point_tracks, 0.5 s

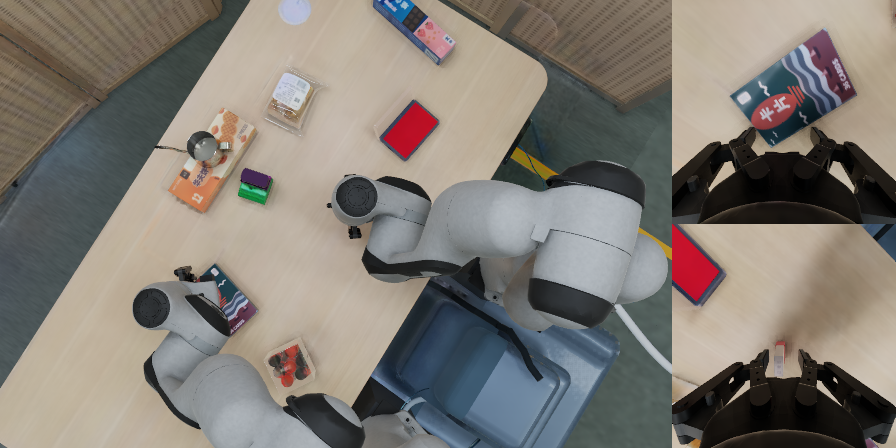R 35 -34 1406, 0 4 100, 8 100 -4, 46. L -319 169 1434, 1 7 100, 16 98 -7, 85. Camera 1462, 1 -5 -100
0: (353.4, 205.2, 1.286)
1: (350.5, 193.9, 1.407)
2: (353.0, 223.7, 1.405)
10: (181.3, 301.7, 1.315)
11: (198.2, 322.0, 1.431)
12: (191.5, 275.8, 1.438)

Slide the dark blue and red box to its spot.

0: (349.0, 201.5, 1.295)
1: (346.4, 191.7, 1.416)
2: (348.6, 221.3, 1.413)
10: (217.0, 287.9, 1.321)
11: (230.3, 308.6, 1.437)
12: (223.3, 262.8, 1.443)
